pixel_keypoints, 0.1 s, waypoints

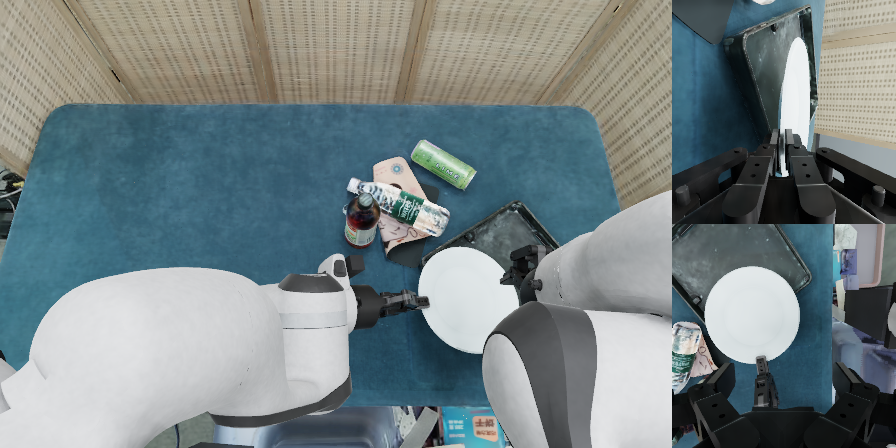R 234 122 549, -3 36 93, -7 93 -36, 85. L 152 147 760, 89 4 46, 44 -39 -81, 5. Camera 867, 1 -36 -93

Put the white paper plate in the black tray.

L562608508616600513610604507
